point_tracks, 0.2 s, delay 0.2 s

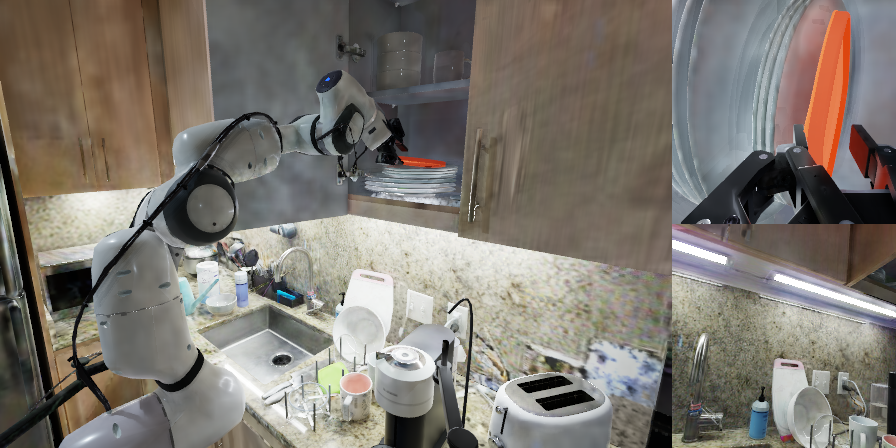R 191 -201 1005, 60 33 73, 32 -93 15, 38. Camera 800, 0 -98 -22
0: (380.4, 134.0, 0.918)
1: (398.4, 164.2, 1.001)
2: (404.2, 146.3, 1.010)

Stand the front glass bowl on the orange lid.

0: (374.1, 125.3, 0.894)
1: (389.9, 161.9, 0.970)
2: (397.5, 145.0, 0.985)
